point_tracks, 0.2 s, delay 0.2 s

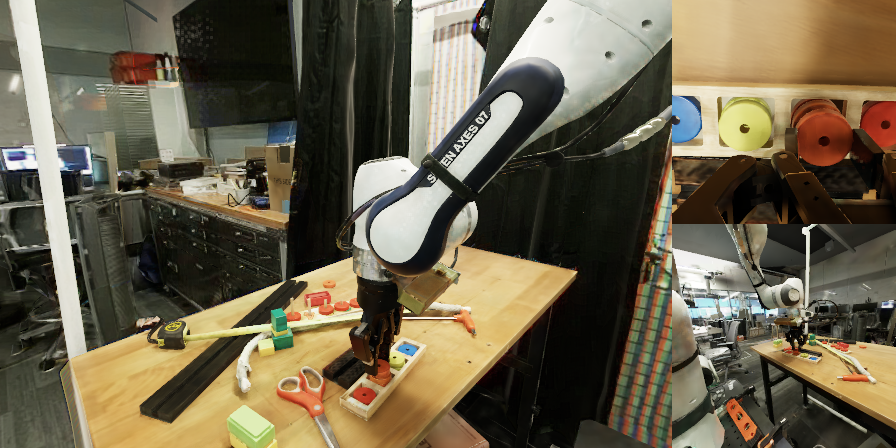R 73 238 594, 2 97 25, -62 21 -76, 35. Camera 423, -3 -97 -25
0: (378.8, 298.5, 0.565)
1: (386.4, 354.4, 0.615)
2: (369.6, 370.9, 0.573)

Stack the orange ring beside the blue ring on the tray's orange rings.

0: (380.4, 299.6, 0.565)
1: (382.8, 360.3, 0.603)
2: (376.8, 366.4, 0.587)
